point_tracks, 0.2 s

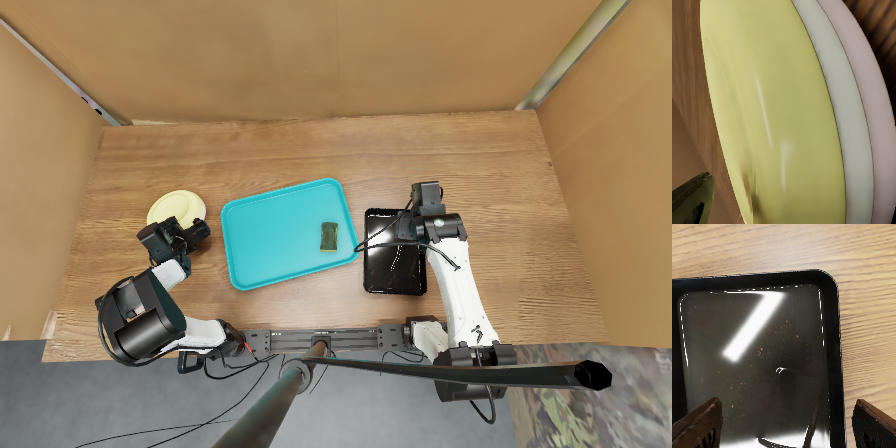R 208 5 817, 7 -2 100, 99 12 -7, 63. L -490 17 944, -36 -41 84, 33 78 53, 73. Camera 940, -2 -33 -94
0: (423.2, 227.6, 0.698)
1: (398.2, 224.1, 0.820)
2: (429.5, 227.8, 0.814)
10: (174.4, 248.1, 0.844)
11: (186.3, 240.9, 0.969)
12: (168.1, 217.6, 0.920)

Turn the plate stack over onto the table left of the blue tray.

0: (423.2, 227.7, 0.698)
1: (398.2, 224.2, 0.820)
2: (429.5, 227.8, 0.814)
10: (174.3, 245.7, 0.849)
11: (187.2, 240.3, 0.975)
12: (169.3, 216.3, 0.929)
